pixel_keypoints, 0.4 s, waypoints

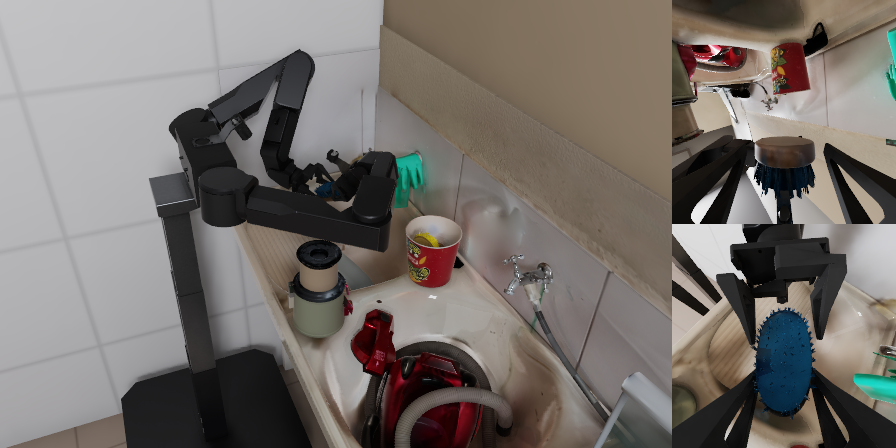R 13 -93 1740, -45 39 80, 56 -58 59, 55. L -30 -97 1778, 86 44 -26, 50 -61 61, 84. Camera 1393, 0 -83 -56

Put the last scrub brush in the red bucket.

R543406460526446473534439457 L457427500500435501480468498
